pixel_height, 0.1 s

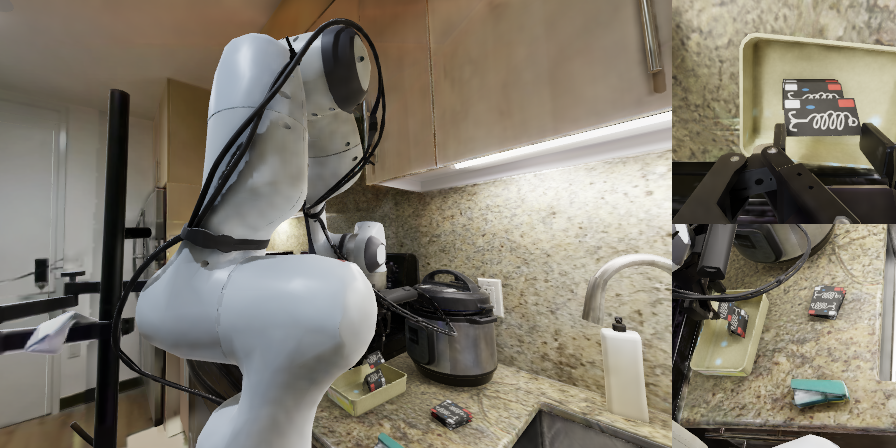R 86 300 742, -1 100 3, -76 1 -65, 55. Camera 404, 0 -6 100, 100 4 0

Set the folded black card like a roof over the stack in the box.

R373352104500500500497
